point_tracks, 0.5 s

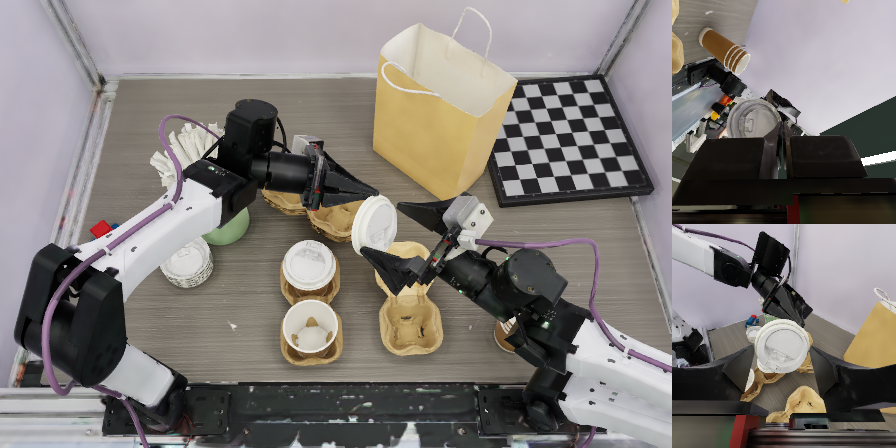R 72 7 770, -80 -58 16, 59 -71 39, 86. L 46 -46 787, 97 11 21, 18 -90 -39, 2. Camera 951, -1 -49 -87
0: (459.6, 280.3, 0.751)
1: (366.2, 256.6, 0.749)
2: (408.3, 202.7, 0.790)
10: (284.8, 181.0, 0.761)
11: (369.9, 184.3, 0.782)
12: (366.7, 198.7, 0.791)

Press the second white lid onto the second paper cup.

0: (457.8, 280.2, 0.752)
1: (366.9, 253.4, 0.752)
2: (404.9, 205.0, 0.789)
10: (284.9, 181.1, 0.761)
11: (369.9, 184.8, 0.782)
12: (366.9, 198.4, 0.790)
